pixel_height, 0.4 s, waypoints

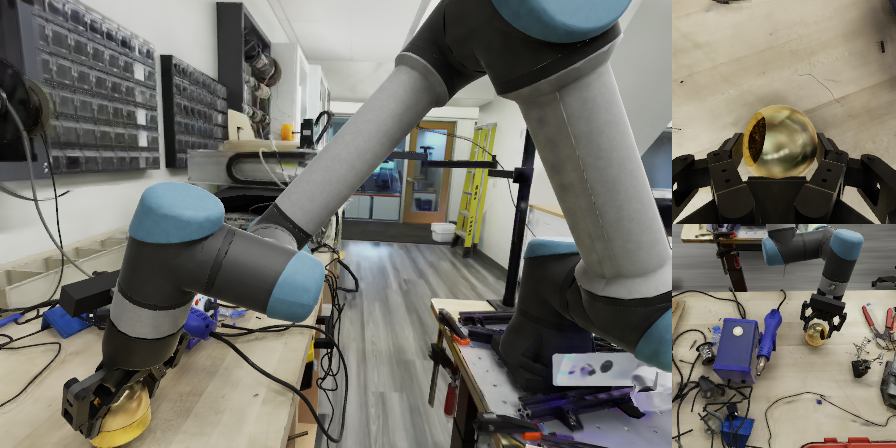R -255 316 364, -38 91 17, 41 0 91, 63. Camera 362, 1 19 98, 100 -4 0

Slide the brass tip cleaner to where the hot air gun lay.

R143393034500508501460
